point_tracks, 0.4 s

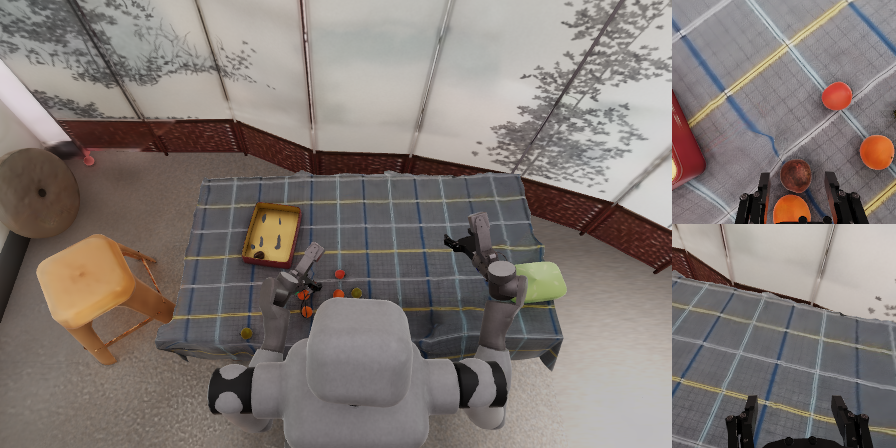R 381 34 1276, -18 -43 89, 97 -25 8, 70. L -83 195 1410, 30 6 95, 81 51 -29, 51. Camera 1397, -1 -48 -88
0: (477.5, 253.8, 1.169)
1: (445.0, 238.5, 1.272)
2: (472.3, 231.2, 1.279)
10: (298.3, 283.7, 1.296)
11: (320.2, 286.6, 1.400)
12: (303.8, 275.2, 1.421)

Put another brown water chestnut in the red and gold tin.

10: (298.6, 284.6, 1.303)
11: (320.2, 287.5, 1.407)
12: (303.9, 276.2, 1.427)
